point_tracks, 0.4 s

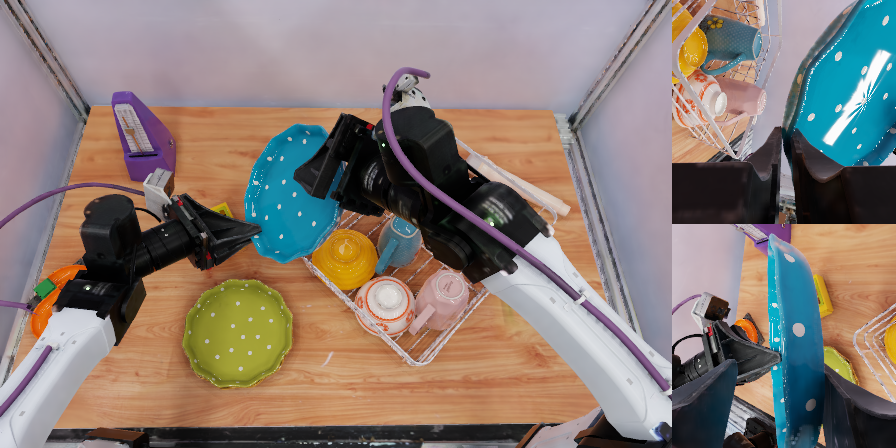R -18 -60 629, -55 -39 73, 73 19 65, 60. L -129 8 720, 76 -39 52, 21 -61 -77, 7. Camera 891, 2 -47 -88
0: (379.5, 212.5, 0.541)
1: (298.0, 169.7, 0.603)
2: (344.4, 185.1, 0.655)
10: (174.3, 264.7, 0.658)
11: (250.1, 223.9, 0.710)
12: (248.9, 234.7, 0.731)

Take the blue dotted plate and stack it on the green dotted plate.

0: (391.0, 221.4, 0.542)
1: (305.7, 184.2, 0.609)
2: (362.9, 200.6, 0.665)
10: (168.3, 258.6, 0.640)
11: (247.3, 215.9, 0.684)
12: (246.8, 223.1, 0.701)
